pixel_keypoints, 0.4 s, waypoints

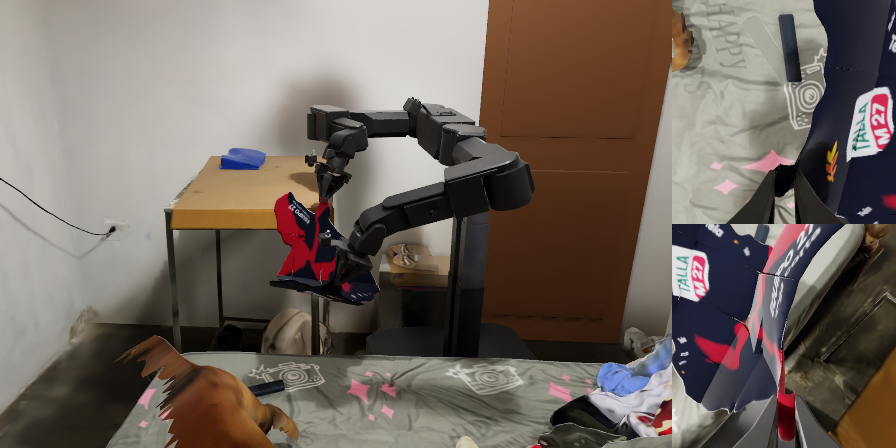R -36 -74 1711, -33 94 -2, -62 -21 75, 9. L 7 137 1447, -49 80 35, -23 -50 83, 11. Camera 585, 0 -94 -34

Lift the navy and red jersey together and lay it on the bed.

R506416497494474498490473494 L534550506508603502510610508
